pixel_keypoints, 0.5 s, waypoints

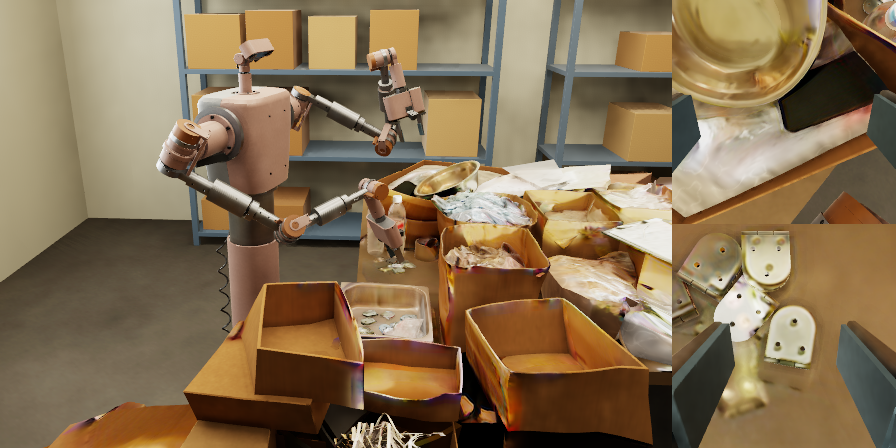R 206 110 2059, 38 79 48, 42 32 -85, 47. L 275 -322 2188, 27 93 26, -87 35 -35, 78. Camera 868, 0 -94 -34

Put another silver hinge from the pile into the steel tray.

R548525506556561504564570508 L567320500
